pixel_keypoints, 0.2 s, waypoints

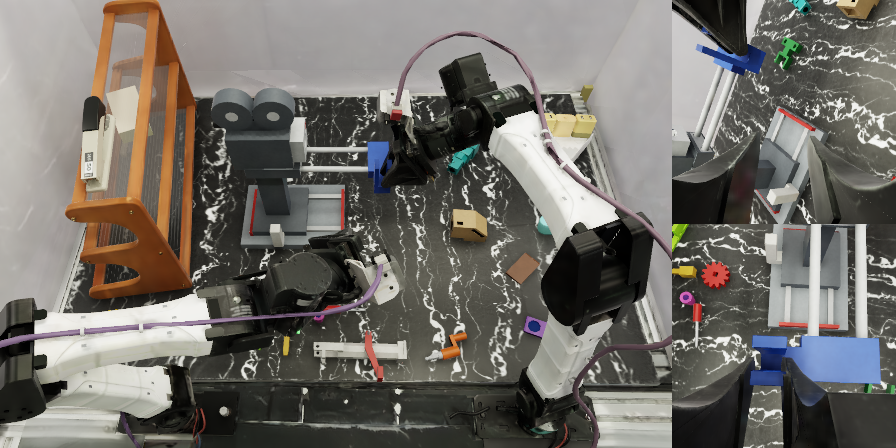R 83 -85 850, -84 27 47, 0 -86 50, 20. L 26 31 789, 63 -49 60, 40 87 28, 34. Camera 921, -4 -52 -85

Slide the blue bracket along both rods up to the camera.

R611388501545432506545417494 L465594500524553501508505499
